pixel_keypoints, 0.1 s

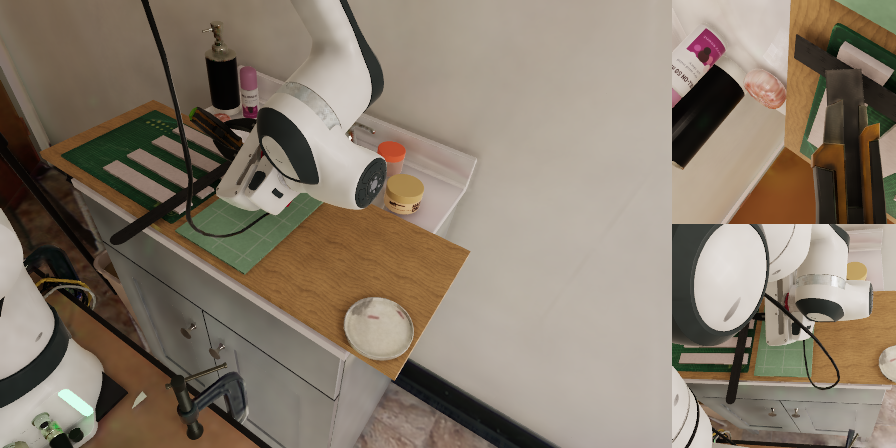R -194 -155 755, -69 -31 65, -49 86 -10, 31. Camera 533, 7 -71 -70

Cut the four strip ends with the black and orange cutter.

R423396488389362488379385490
